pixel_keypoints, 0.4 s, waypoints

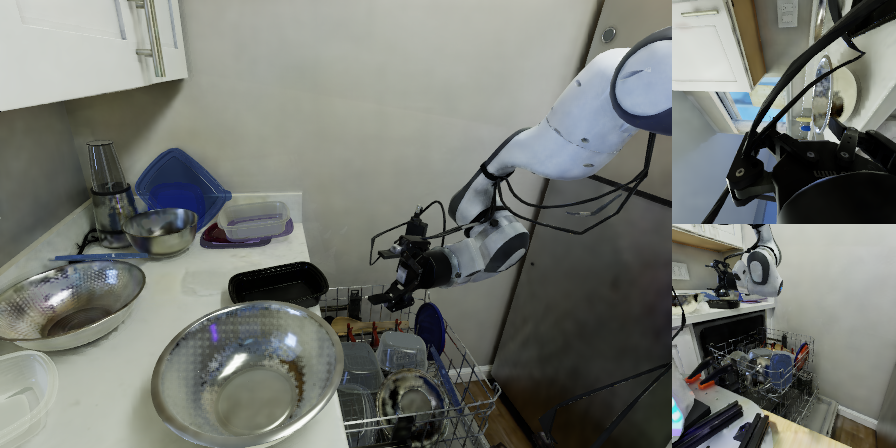R 70 98 626, -85 5 -53, -16 92 35, 88. Camera 516, 4 -91 -42

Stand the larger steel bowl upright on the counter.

R586569501544542502533620503
